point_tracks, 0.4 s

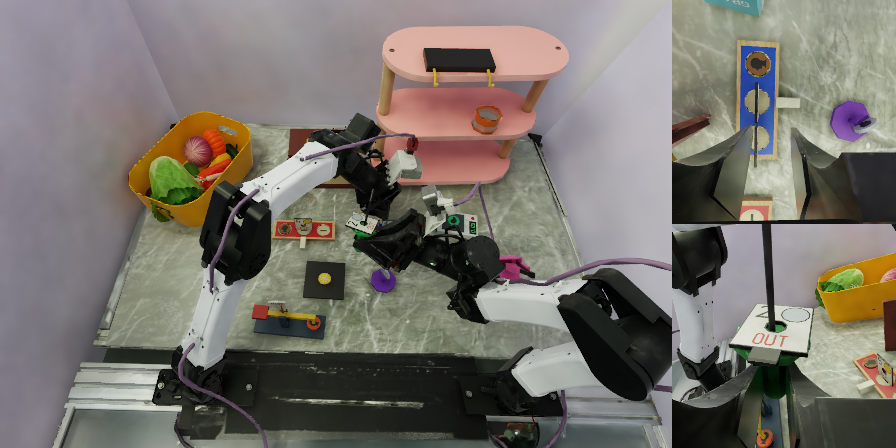R 48 27 702, -91 -40 -8, 19 -60 78, 18. L 113 -36 884, 71 42 57, 4 78 -62, 31. Camera 846, 1 -55 -83
0: (420.3, 264.3, 0.712)
1: (360.4, 245.3, 0.687)
2: (363.3, 232.3, 0.716)
10: (349.4, 183.6, 0.816)
11: (386.3, 217.1, 0.868)
12: (383.8, 200.5, 0.900)

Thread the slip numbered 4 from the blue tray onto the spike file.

0: (420.3, 264.4, 0.712)
1: (361.1, 242.3, 0.694)
2: (362.6, 235.4, 0.709)
10: (356.9, 185.8, 0.833)
11: (390.6, 218.0, 0.893)
12: (388.3, 201.1, 0.922)
